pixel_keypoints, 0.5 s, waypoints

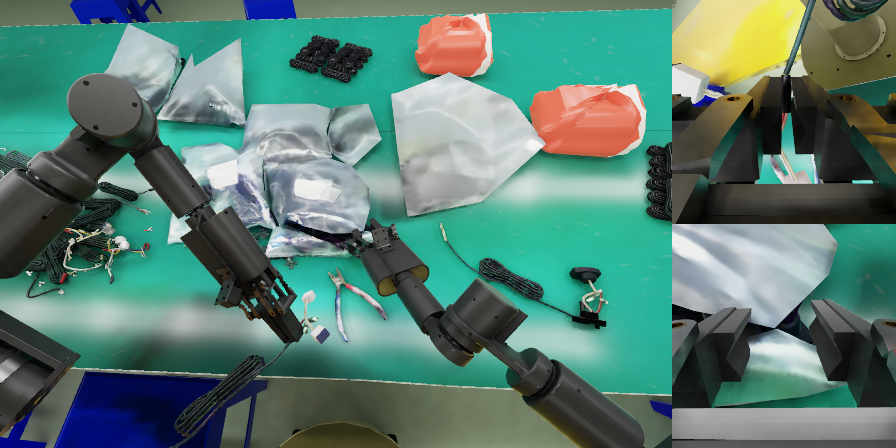R 65 10 690, -26 -44 86, 94 -31 13, 35. L -70 159 451, 53 81 26, -75 30 58, 6. Camera 635, -4 -50 -86

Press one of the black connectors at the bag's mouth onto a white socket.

R548546504518509503537500502 L406566500449659496458656504
